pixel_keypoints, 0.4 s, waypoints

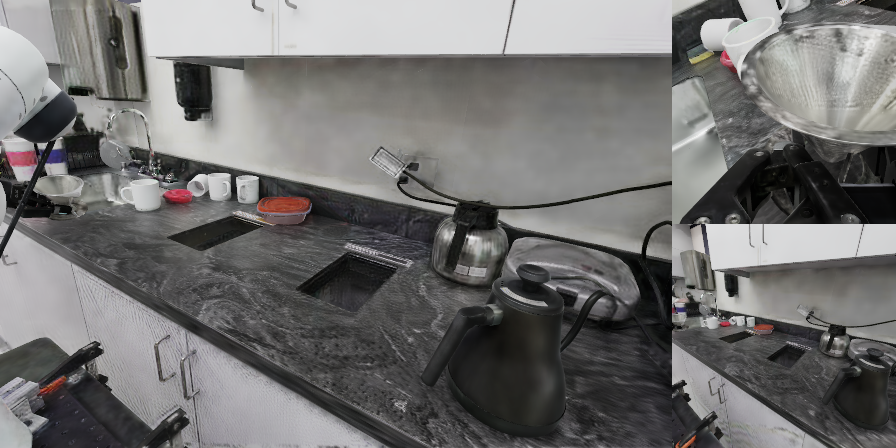R -745 -55 924, 68 14 72, 52 60 -61, 44. Camera 379, 6 -93 -35

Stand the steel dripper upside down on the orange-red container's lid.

R210437506267441484267453518
